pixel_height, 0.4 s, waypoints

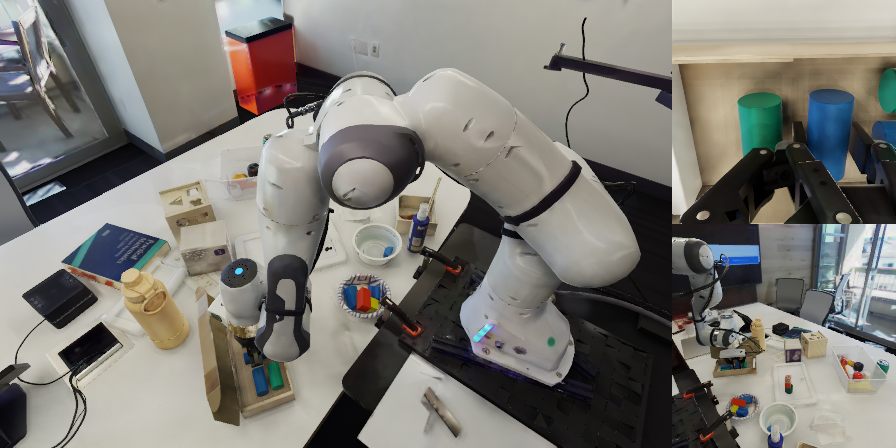R -203 884 395, -6 100 -2, 33 0 -94, 36. Camera 904, 0 72 70, 100 0 0

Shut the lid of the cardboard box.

R255346070500500499501
